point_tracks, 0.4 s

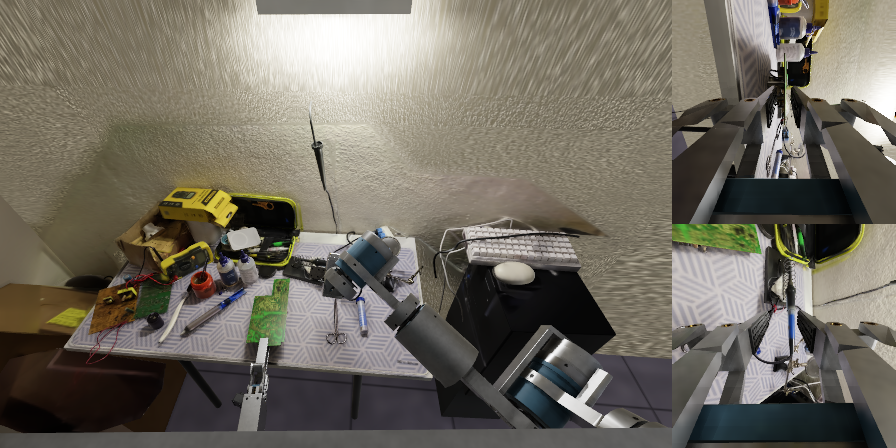R -15 130 862, -6 10 99, 16 -98 10, 38. L -186 319 830, -3 -63 78, -1 -78 -63, 19. Base. Camera 844, -1 -73 -69
0: (332.9, 274.9, 0.743)
1: (328.9, 283.0, 0.859)
2: (332.3, 261.4, 0.865)
10: (257.1, 395.1, 0.737)
11: (263.3, 342.8, 0.818)
12: (265.5, 350.7, 0.842)
base: (0.000, 0.000, 0.000)

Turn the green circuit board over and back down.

0: (333.0, 275.0, 0.743)
1: (329.0, 282.9, 0.859)
2: (332.4, 261.6, 0.865)
10: (257.3, 392.2, 0.741)
11: (263.9, 342.3, 0.828)
12: (265.1, 346.4, 0.840)
